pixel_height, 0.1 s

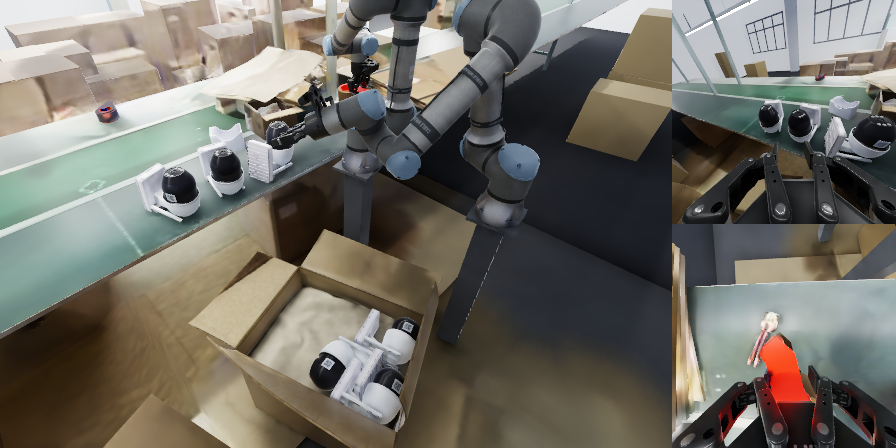R 114 640 1675, 7 99 8, -69 10 -72, 61. L -170 483 923, -87 44 22, 30 12 95, 44. Camera 756, 0 66 75, 100 0 0

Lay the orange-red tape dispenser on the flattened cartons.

R372086134497511502460 L279140273500500500501
